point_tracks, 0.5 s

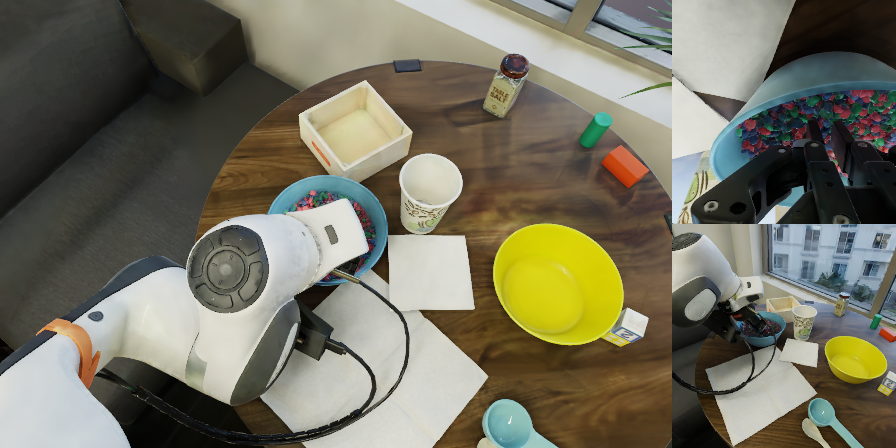R -15 29 762, 21 -2 98, -90 -39 19, 14. Camera 742, 1 -46 -89
0: (302.6, 249.6, 0.645)
1: (336.0, 249.2, 0.759)
2: (314.6, 239.6, 0.766)

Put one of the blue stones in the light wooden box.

0: (303.0, 252.0, 0.653)
1: (335.8, 252.0, 0.767)
2: (314.3, 242.6, 0.774)
